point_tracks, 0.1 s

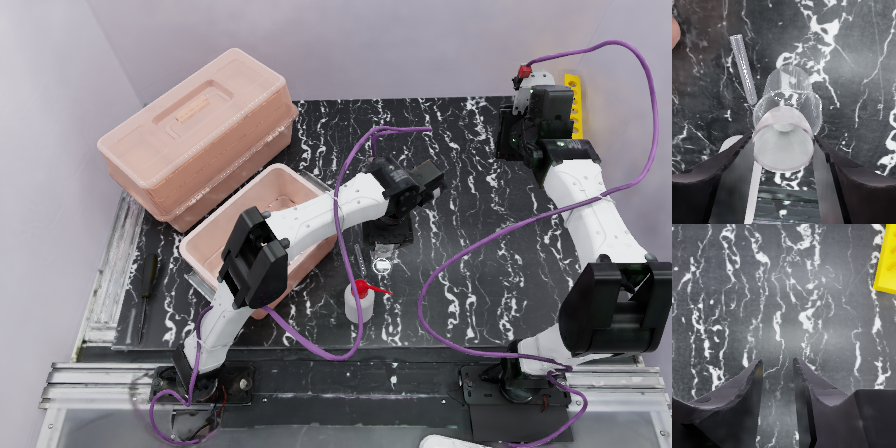R 340 -164 913, 2 -40 92, 100 -1 -2, 23. L 98 39 940, -2 21 98, 100 -7 4, 44. Camera 941, -3 -50 -86
0: (527.1, 158.6, 0.803)
1: (494.3, 142.6, 0.913)
2: (516.0, 142.3, 0.912)
10: (391.7, 231.8, 0.822)
11: (398.6, 241.7, 0.941)
12: (368.0, 244.0, 0.938)

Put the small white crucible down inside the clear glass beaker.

0: (527.0, 158.5, 0.803)
1: (494.3, 142.5, 0.913)
2: (515.9, 142.2, 0.912)
10: (391.6, 232.9, 0.832)
11: (397.7, 241.7, 0.951)
12: (370.7, 244.0, 0.949)
